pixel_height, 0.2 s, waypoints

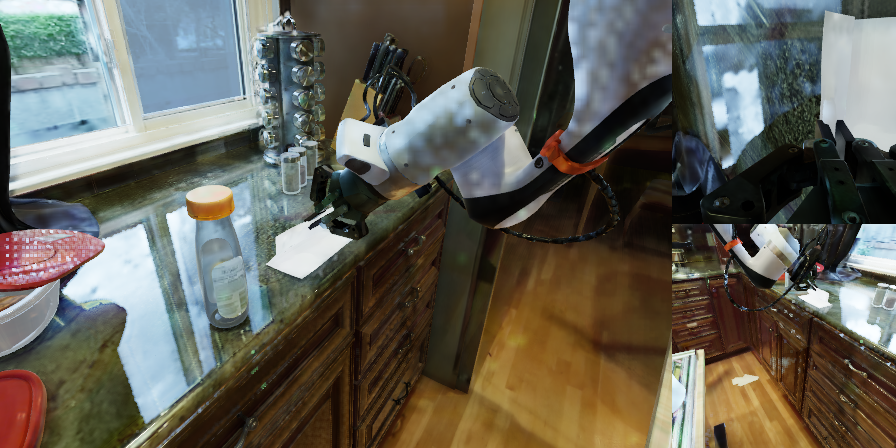R -33 300 568, -60 68 43, 52 74 -43, 9. Camera 365, 1 47 88, 100 -1 0

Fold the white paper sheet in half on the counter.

R310228055505498500491
